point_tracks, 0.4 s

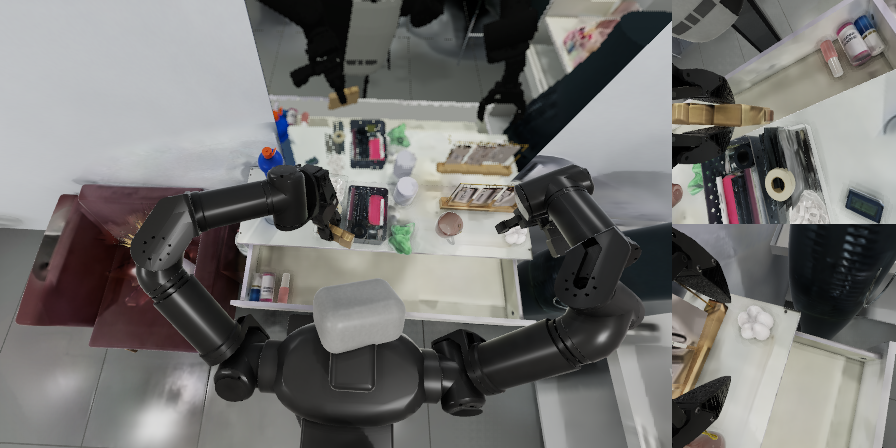R 568 12 961, 21 28 94, -95 28 13, 92. L -7 30 920, 21 54 81, 45 -79 41, 24. Camera 1018, 0 -36 -93
0: (531.1, 216.3, 0.848)
1: (534.6, 222.7, 0.954)
2: (498.2, 232.7, 0.968)
10: (323.9, 210.8, 0.823)
11: (336.8, 228.0, 0.930)
12: (330.2, 239.8, 0.911)

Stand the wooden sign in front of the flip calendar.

0: (531.1, 216.3, 0.848)
1: (534.6, 222.7, 0.954)
2: (498.1, 232.7, 0.968)
10: (342.5, 222.0, 0.813)
11: (353.0, 243.7, 0.910)
12: (349.4, 248.8, 0.902)
